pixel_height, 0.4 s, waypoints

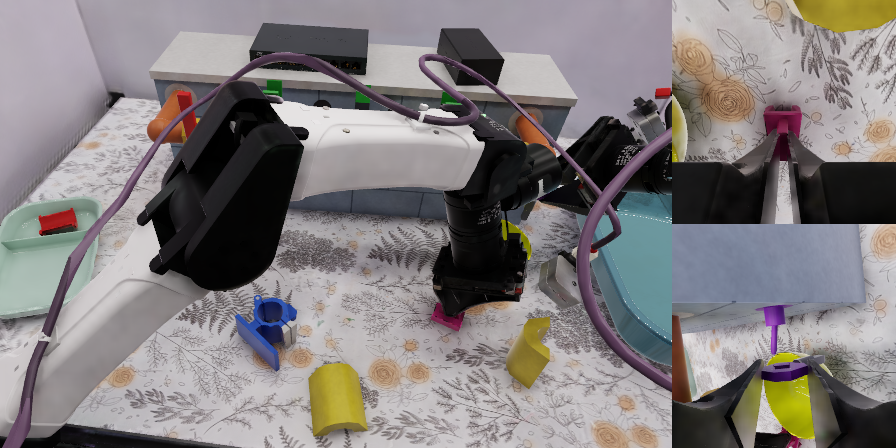R 311 394 503, -39 54 75, 68 71 -16, 38. L 178 486 354, 29 94 -16, -42 -2 -91, 8. Camera 519, 3 69 72, 100 -4 0

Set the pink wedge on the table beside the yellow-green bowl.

R546178135501497500462 L457308032500500500492
